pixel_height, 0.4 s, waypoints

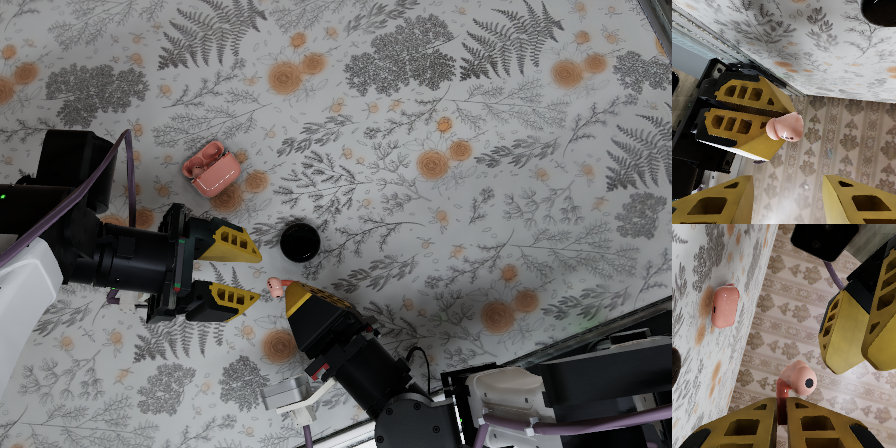R -33 654 60, -67 9 74, -27 -96 -13, 5. L -80 619 72, 88 47 -9, 1 18 98, 34. Camera 762, 1 98 20, 100 -1 0

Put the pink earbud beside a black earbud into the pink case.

R304288117503503499495 L255274137497499496500
